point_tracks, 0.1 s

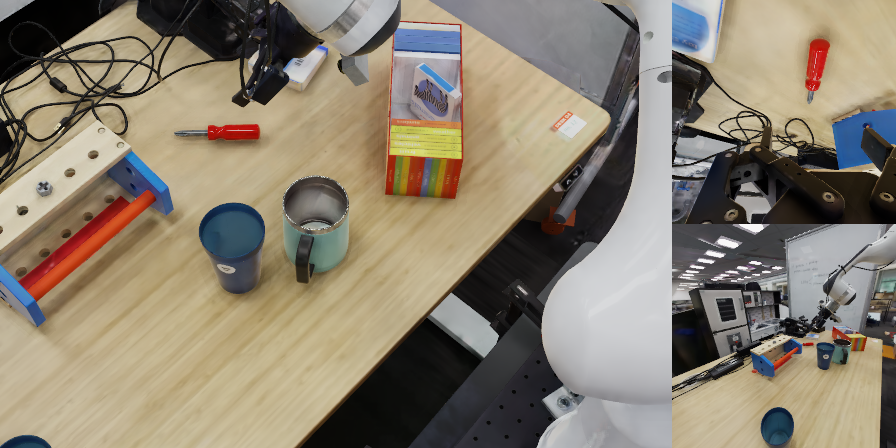R -138 -207 1301, -64 42 64, -1 83 -55, 88. Camera 1101, 1 -54 -84
0: (290.6, 33.0, 1.224)
1: (242.1, 51.5, 1.331)
2: (236.8, 108.1, 1.272)

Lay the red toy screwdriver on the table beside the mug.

done
